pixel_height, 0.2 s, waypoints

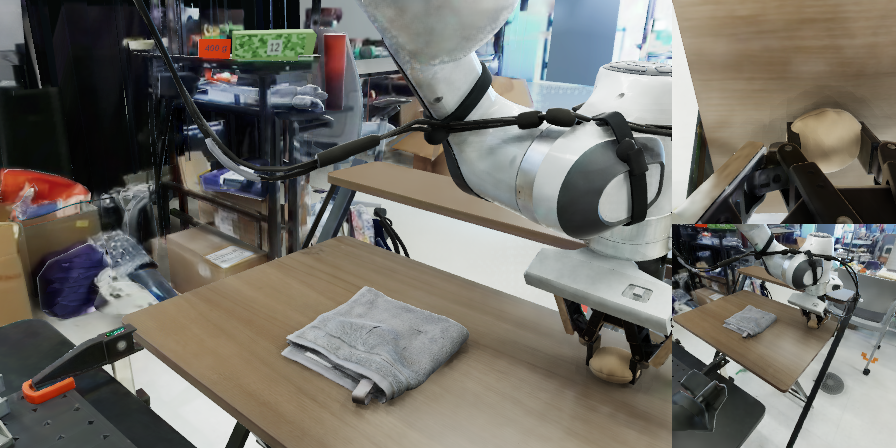R 319 383 573, 14 98 15, -70 0 71, 43. Camera 400, 0 35 94, 100 0 0

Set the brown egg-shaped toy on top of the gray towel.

R611341050500500500460
